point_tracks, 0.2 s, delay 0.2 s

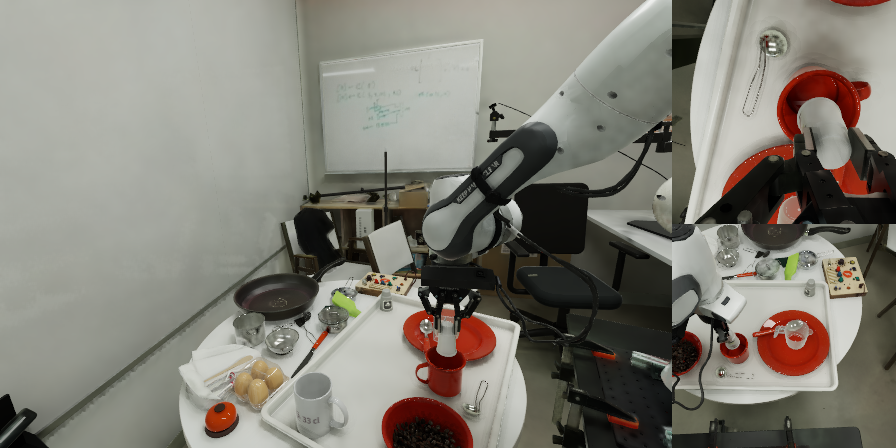R 253 233 737, 6 97 25, -96 -2 28, 31. Camera 595, -5 -97 -26
0: (449.1, 278.0, 0.706)
1: (459.5, 328.1, 0.729)
2: (435.6, 325.7, 0.744)

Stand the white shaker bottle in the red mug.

0: (447.7, 306.2, 0.726)
1: (450.3, 353.2, 0.754)
2: (441.2, 352.0, 0.759)
